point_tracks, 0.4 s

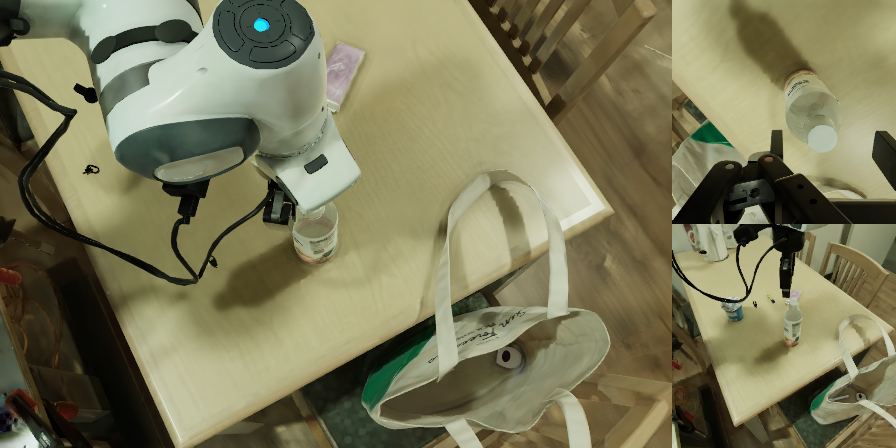R -53 -42 812, -1 28 96, 15 -95 28, 65. Camera 1032, 0 -29 -96
0: (285.2, 149.7, 0.697)
1: (285.4, 222.6, 0.801)
2: (297.6, 156.0, 0.824)

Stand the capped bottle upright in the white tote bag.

0: (305.7, 151.9, 0.712)
1: (302.7, 223.9, 0.814)
2: (316.6, 158.5, 0.839)
